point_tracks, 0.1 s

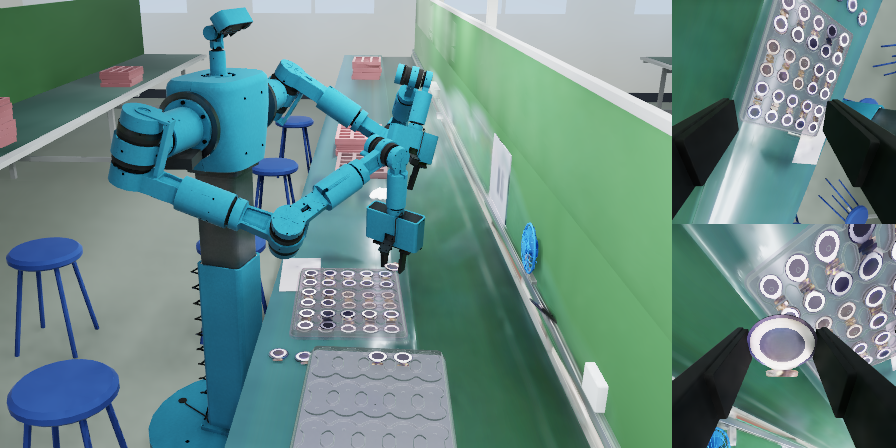R 143 102 1772, 0 85 53, -83 -29 47, 42. L 184 -118 2002, -25 97 4, -90 -22 -39, 58. Camera 900, 0 -94 -34
0: (395.0, 223.9, 1.709)
1: (403.7, 268.3, 1.758)
2: (382.4, 260.4, 1.787)
10: (411.6, 141.7, 1.998)
11: (389.0, 179.4, 1.987)
12: (412.6, 186.0, 2.017)

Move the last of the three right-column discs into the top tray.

0: (394.8, 223.7, 1.710)
1: (399.5, 269.9, 1.753)
2: (386.1, 258.3, 1.796)
10: (410.9, 142.8, 1.996)
11: (388.3, 180.5, 1.984)
12: (411.9, 187.1, 2.014)
